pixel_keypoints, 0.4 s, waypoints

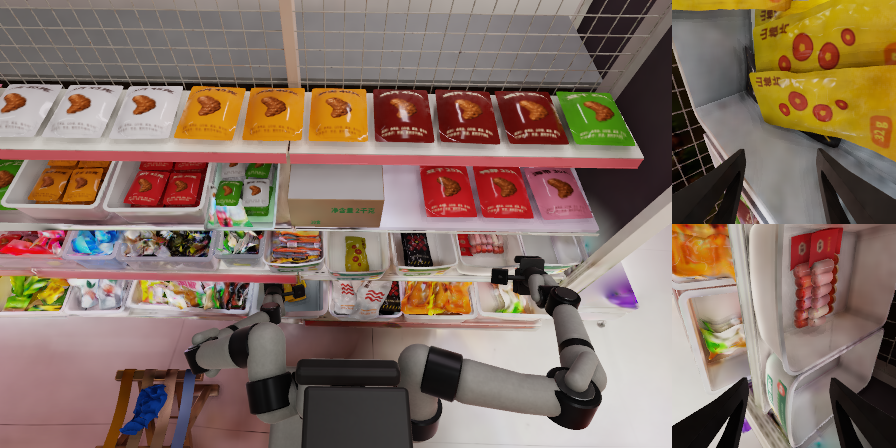R 537 137 1188, 1 -10 100, 2 -100 -10, 59. L -226 221 1506, -8 -27 96, 5 96 28, 52. Camera 1486, 1 -54 -84

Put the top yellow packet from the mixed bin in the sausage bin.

R699583500679590500681547500 L443606518443596517435569508
